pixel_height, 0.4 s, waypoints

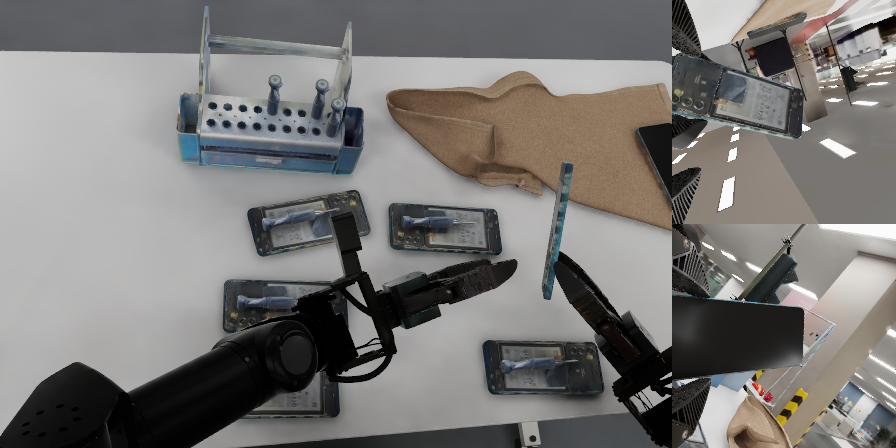R 394 746 297, -65 -12 75, 42 77 49, 74. L 336 728 283, 92 -19 35, -7 -94 -34, 94. Camera 889, 14 91 39, 99 -15 0

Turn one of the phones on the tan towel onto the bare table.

R542269151504498514481 L516249170512504498499
